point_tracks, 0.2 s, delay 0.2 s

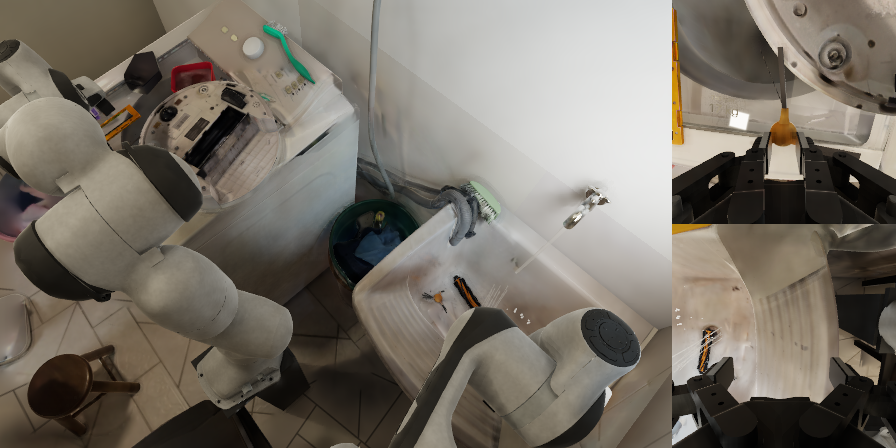R 311 286 759, -1 48 88, -75 58 -33, 85. L -552 -169 1007, 6 38 92, 76 58 -29, 22. Camera 1300, 0 -46 -89
0: (533.4, 368.3, 0.654)
1: (522.7, 360.2, 0.776)
2: (487.5, 400.4, 0.742)
10: (77.9, 125.1, 0.897)
11: (114.5, 159.4, 1.001)
12: (104.1, 150.2, 1.013)

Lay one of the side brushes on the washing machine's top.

10: (82.3, 149.1, 0.965)
11: (113.5, 177.5, 1.071)
12: (108.9, 173.4, 1.077)
